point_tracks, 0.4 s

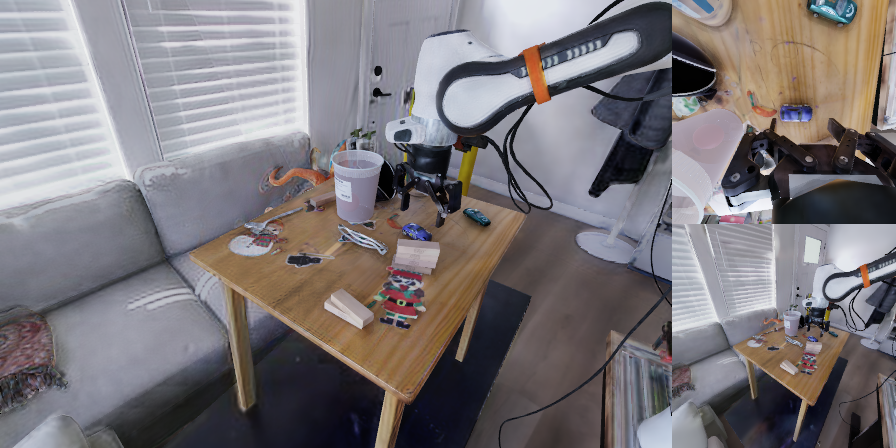R 181 -13 745, 0 85 53, 66 40 -64, 88. Camera 433, 1 -85 -53
0: (429.1, 164.9, 0.682)
1: (401.5, 208.7, 0.780)
2: (442.9, 228.3, 0.710)

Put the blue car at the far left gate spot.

0: (427.4, 167.1, 0.685)
1: (399.7, 210.2, 0.783)
2: (440.9, 230.1, 0.714)
